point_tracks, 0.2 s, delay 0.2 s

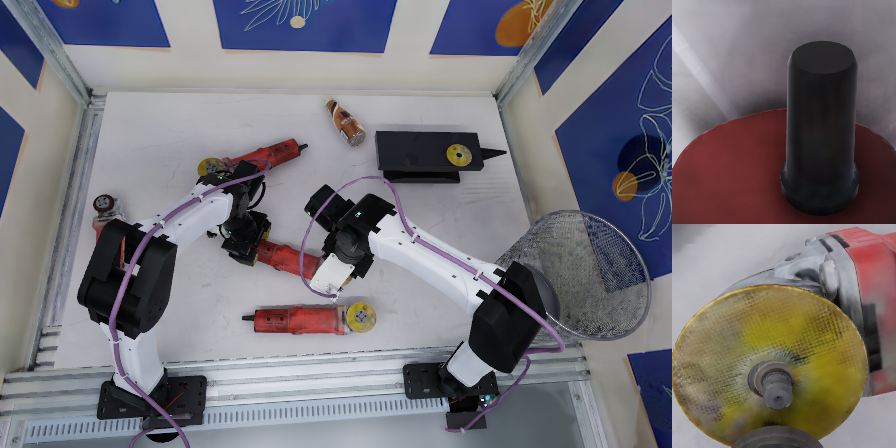R 15 82 855, -12 36 93, -85 -52 9, 26. L -181 57 937, 16 48 86, 34 -85 41, 49. Camera 925, 9 -39 -91
0: (352.1, 245.2, 0.743)
1: (352.2, 268.5, 0.853)
2: (333.8, 257.0, 0.857)
10: (238.9, 223.6, 0.834)
11: (264.1, 235.8, 0.951)
12: (251.6, 261.9, 0.923)

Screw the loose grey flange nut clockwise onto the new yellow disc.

0: (345.7, 248.5, 0.756)
1: (343.9, 269.6, 0.865)
2: (335.7, 264.9, 0.867)
10: (238.8, 223.6, 0.833)
11: (260.3, 243.7, 0.942)
12: (255.5, 253.8, 0.931)
